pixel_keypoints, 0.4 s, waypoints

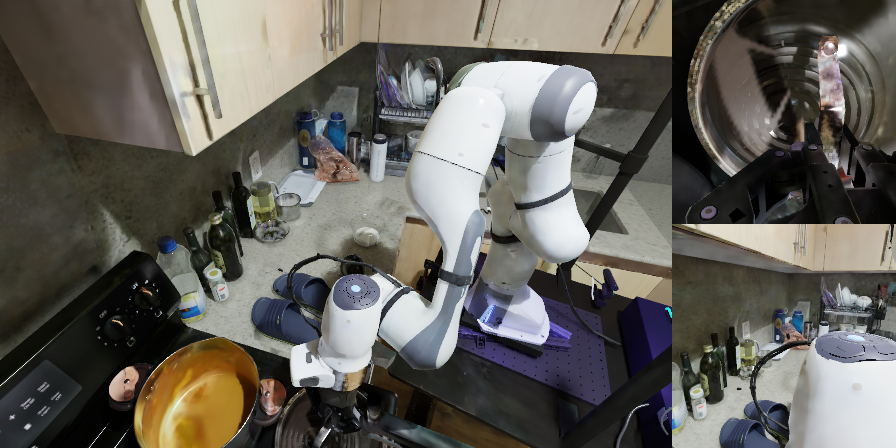R -12 396 628, -12 87 48, 79 38 -48, 17. Camera 816, 0 -78 -62

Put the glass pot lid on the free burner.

R502740499483780510507814490
